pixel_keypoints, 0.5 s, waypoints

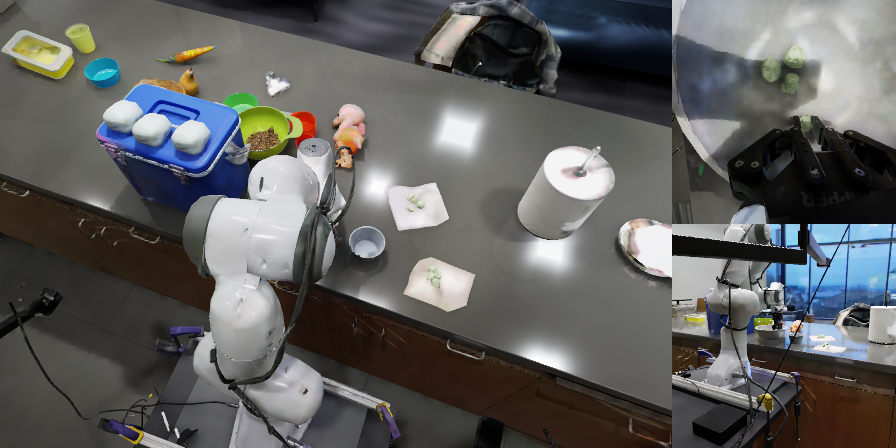R -46 -1 1311, 0 51 86, 19 -85 50, 23. Camera 1141, 0 -52 -86

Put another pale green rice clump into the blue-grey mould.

R493441418492492421495468426
